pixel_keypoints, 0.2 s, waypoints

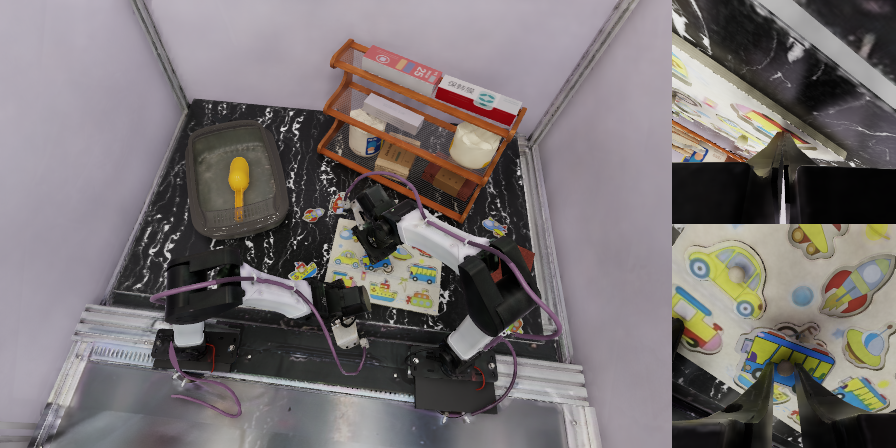R 100 85 994, -21 28 94, 79 -51 33, 13. L 10 163 1005, 28 6 96, -86 47 22, 0. Camera 975, 1 -48 -88

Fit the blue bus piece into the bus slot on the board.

R585549484565556494571552487 L485607514494605512500601514
